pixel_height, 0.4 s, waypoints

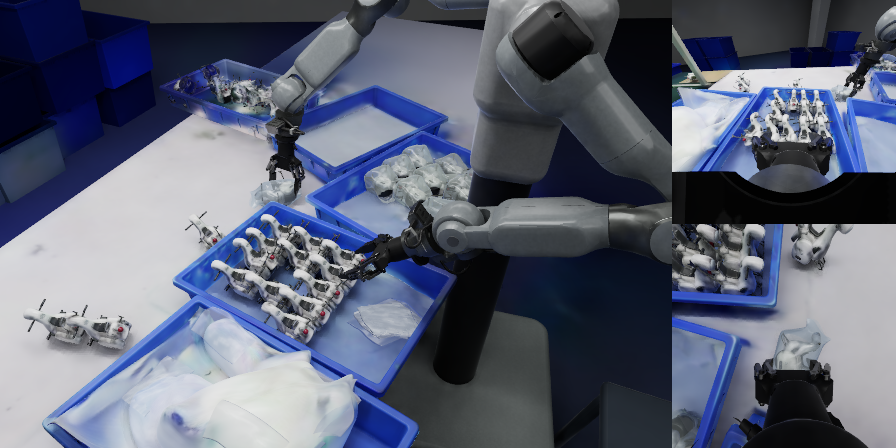R -146 891 1287, -7 99 -12, -88 -1 47, 78. L 37 773 838, -72 61 32, 42 1 91, 89. Camera 923, 1 62 79, 100 -1 0

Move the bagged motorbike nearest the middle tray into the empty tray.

R285192032499500500496
